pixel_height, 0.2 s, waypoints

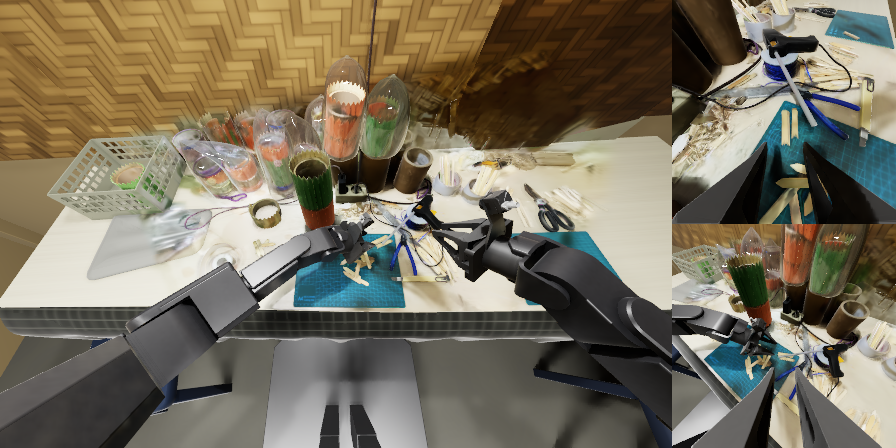R 203 360 198, -49 53 69, 82 0 58, 23. L 91 563 282, 73 58 36, 44 0 -90, 42. Base. Camera 614, 0 86 51, 100 0 0

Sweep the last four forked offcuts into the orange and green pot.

R442232254500500500501 L368241042500501500501 B500500500
